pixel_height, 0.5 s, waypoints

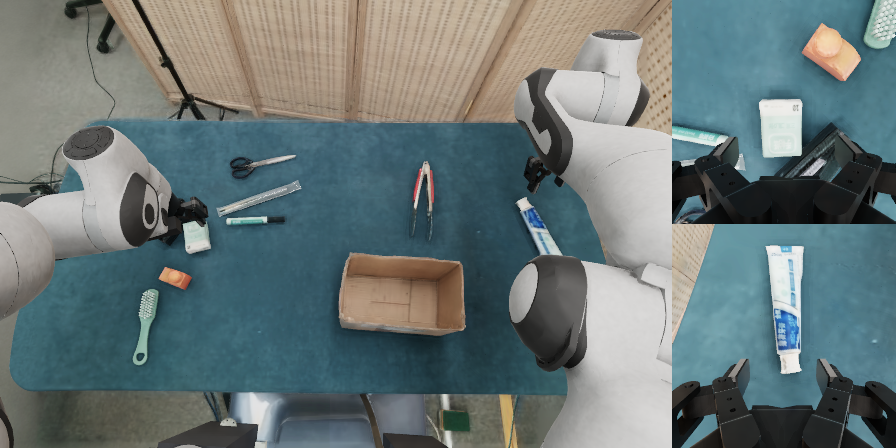R 486 738 397, 9 94 -33, -96 0 -27, 60. L -346 755 296, 0 100 0, -97 0 -26, 85. Camera 852, 0 93 37, 100 0 0

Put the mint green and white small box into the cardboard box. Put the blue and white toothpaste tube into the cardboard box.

R534204053500495500501 L192235047500499500484
